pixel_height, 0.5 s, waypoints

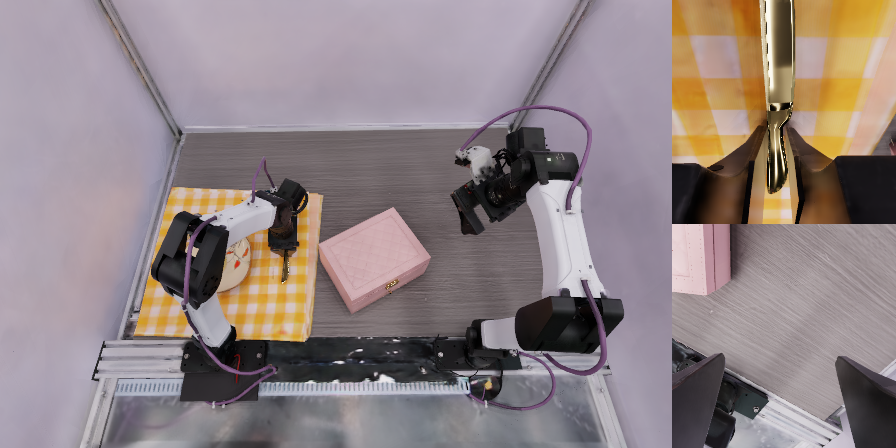R 311 717 424, -25 91 32, 81 2 58, 86. L -153 927 447, -3 98 21, 100 2 2, 13. Camera 947, -1 87 50, 100 1 0

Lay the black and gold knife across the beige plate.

R479218231500500500501 L256253109504512498487
